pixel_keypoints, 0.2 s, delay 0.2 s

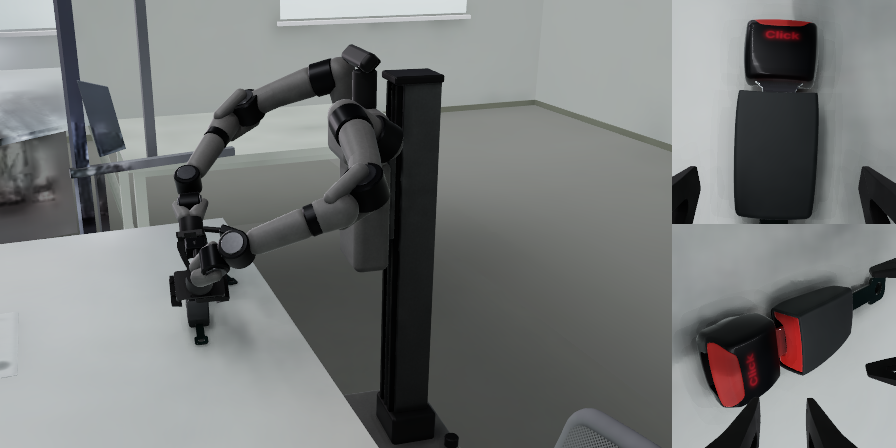R -327 116 1863, 14 93 -34, 6 -35 -93, 21. L -302 168 1767, -16 49 86, 97 -9 22, 75. Base. Camera 825, 0 -94 -34

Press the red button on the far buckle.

R356511492360586489359579492 L364584493387615493340623493 B500500500
